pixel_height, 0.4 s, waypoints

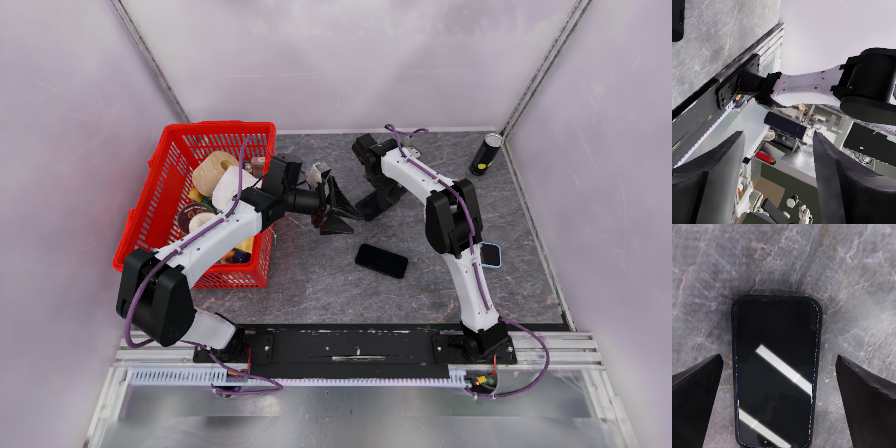R 141 799 574, 42 81 40, 65 4 -76, 83. L 22 618 356, 92 40 6, 39 -91 12, 48. Camera 851, -2 87 49, 100 3 0

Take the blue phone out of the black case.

R386194016500502493501 L353221233500500500501
